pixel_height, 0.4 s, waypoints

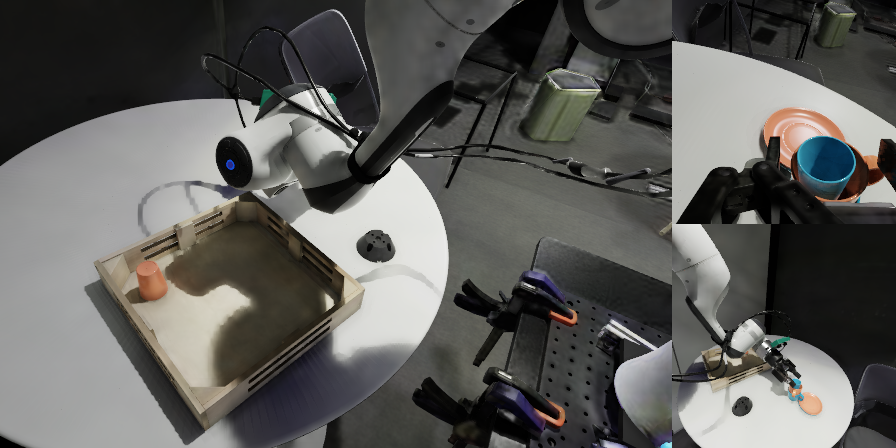R 47 459 728, 45 40 80, 89 -20 -40, 69. Camera 542, 7 68 73, 100 -10 0

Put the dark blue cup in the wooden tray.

R336148083500500500457
